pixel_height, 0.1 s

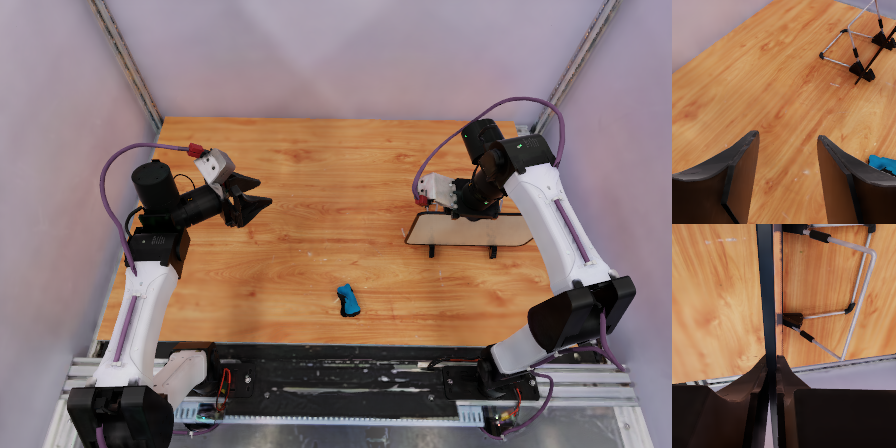R 283 733 457, -15 97 17, 2 -17 99, 5. L -145 656 464, 82 12 56, 57 0 -82, 44. Camera 956, 0 86 51, 100 0 0

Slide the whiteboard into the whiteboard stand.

R471218217498501499495 L260191300500500500501
